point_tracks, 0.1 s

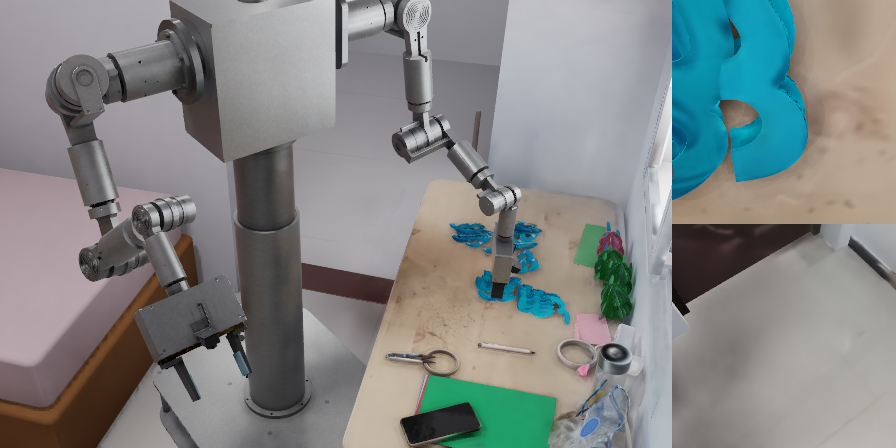R -183 244 1176, 44 89 -10, -80 33 -51, 82. L 426 160 1985, 0 82 57, -18 56 -81, 67. Base. Camera 1307, 0 -83 -56
0: (187.6, 310.3, 1.188)
1: (247.4, 365.6, 1.202)
2: (190.6, 394.1, 1.150)
10: (502.7, 248.1, 1.917)
11: (497.0, 295.0, 1.950)
12: (497.1, 274.6, 2.020)
base: (0.000, 0.000, 0.000)

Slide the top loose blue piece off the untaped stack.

0: (187.7, 310.2, 1.188)
1: (247.6, 365.5, 1.202)
2: (190.7, 394.0, 1.150)
10: (502.7, 248.8, 1.923)
11: (497.2, 290.5, 1.973)
12: (497.0, 279.8, 2.010)
